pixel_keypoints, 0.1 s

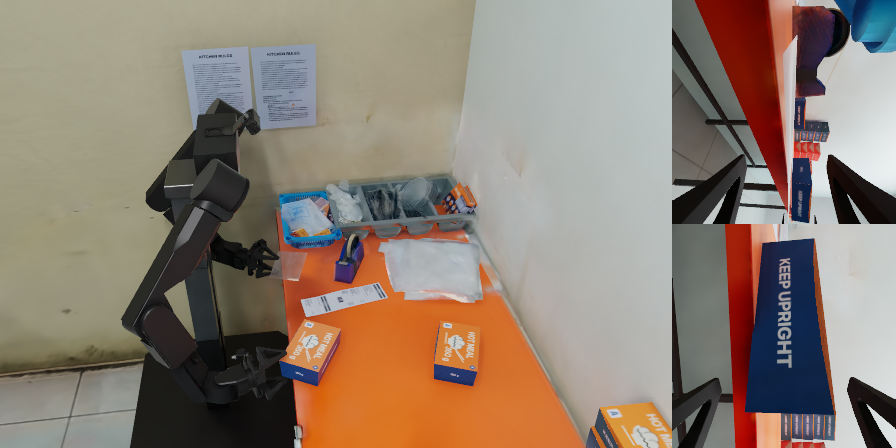R -145 389 1621, 90 -24 38, 1 -83 -56, 99. L -206 140 2029, 96 21 -20, 6 -81 -59, 60. Camera 1262, 0 -83 -56

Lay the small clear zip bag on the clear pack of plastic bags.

R408732501450731501448686500 L409548500440544498441574501
